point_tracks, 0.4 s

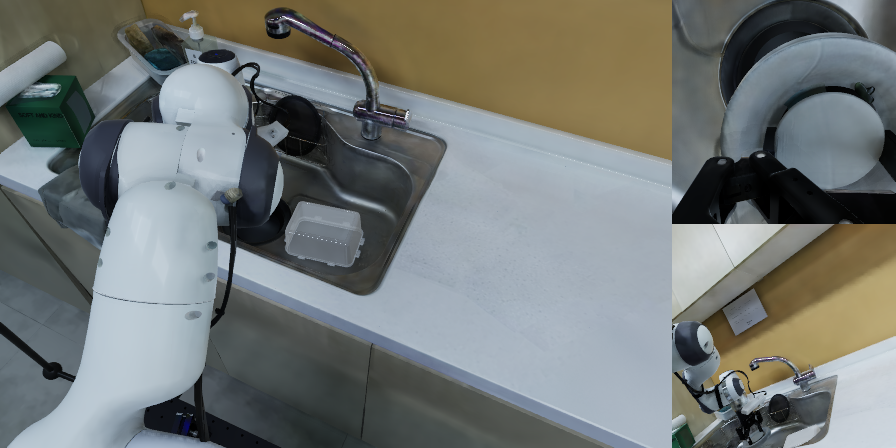R -230 -101 1172, -1 63 77, -58 63 -52, 75. Camera 1068, 0 -63 -78
0: (234.2, 145.7, 1.080)
1: (254.9, 172.0, 1.197)
2: (228.5, 194.4, 1.148)

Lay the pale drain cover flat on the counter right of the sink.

0: (234.3, 136.9, 1.051)
1: (250.0, 169.4, 1.158)
2: (234.6, 182.4, 1.130)
